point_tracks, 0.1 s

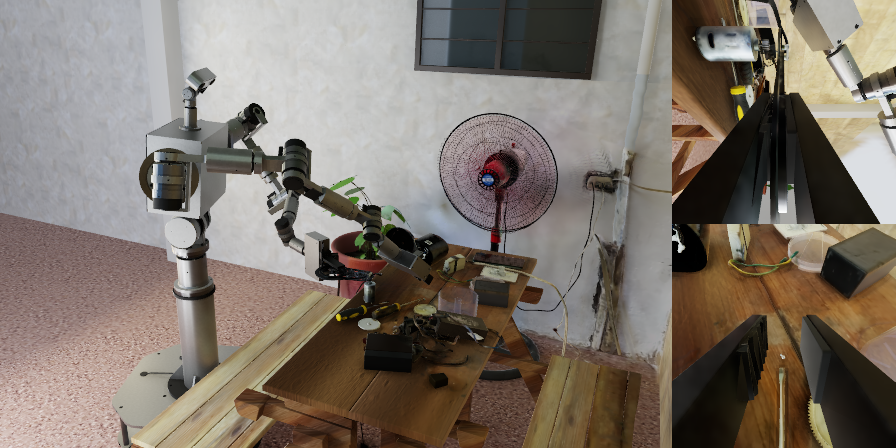R 272 165 1861, 59 46 67, 62 27 -73, 26. L 9 139 1893, 59 28 -76, 0 -94 -34, 6. Camera 875, 0 -94 -34
0: (404.3, 261.0, 1.782)
1: (418.8, 274.9, 1.878)
2: (429.6, 279.8, 1.845)
10: (317.3, 256.2, 1.984)
11: (338.8, 264.5, 1.889)
12: (338.8, 272.2, 1.898)

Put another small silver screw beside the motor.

0: (404.4, 269.2, 1.795)
1: (418.9, 282.5, 1.891)
2: (429.7, 287.5, 1.857)
10: (317.3, 256.2, 1.984)
11: (338.8, 265.4, 1.890)
12: (338.8, 271.3, 1.897)
